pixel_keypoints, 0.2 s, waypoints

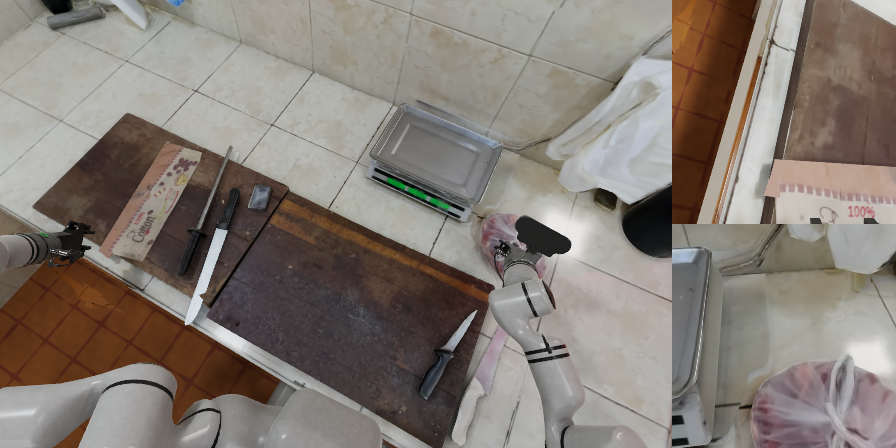R 431 57 859, 39 -20 90, 83 51 -24, 0. L -578 37 823, -15 -3 99, 24 -97 0, 32. Camera 927, 0 -43 -90

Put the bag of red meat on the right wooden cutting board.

R685559492677535494684541494 L219531500255509500250538500
